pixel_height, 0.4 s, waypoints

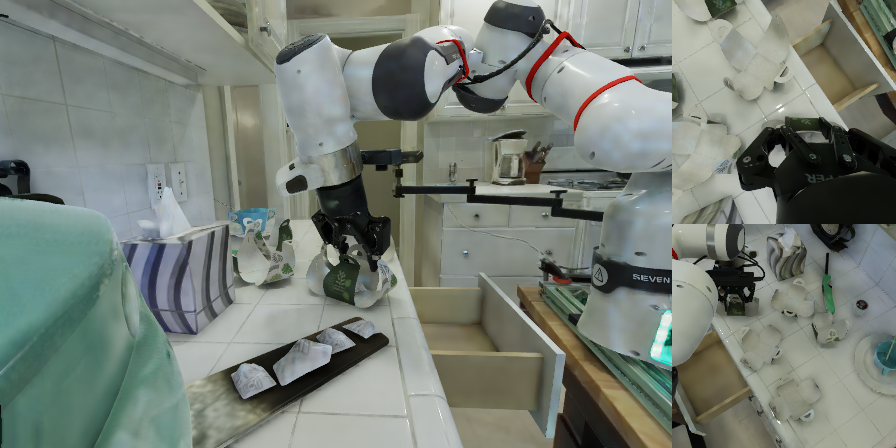R 38 186 543, 23 92 31, 79 1 -61, 55. Camera 450, -1 21 98, 100 2 0

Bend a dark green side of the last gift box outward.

R367262260466499525483
